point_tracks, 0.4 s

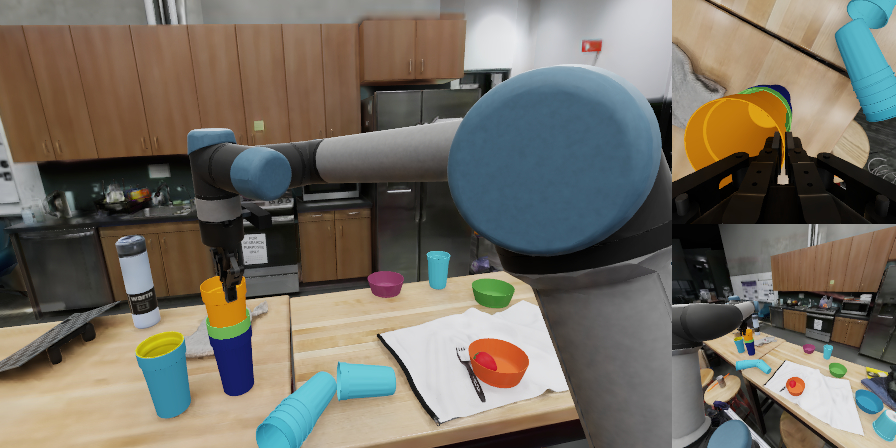R -206 131 665, 0 94 34, 58 28 -77, 3. Camera 540, -6 -96 -27
0: (222.8, 233.8, 0.624)
1: (227.9, 288.7, 0.674)
2: (231.9, 293.9, 0.656)

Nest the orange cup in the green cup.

0: (227.4, 258.1, 0.636)
1: (232.2, 310.4, 0.686)
2: (236.2, 315.9, 0.669)
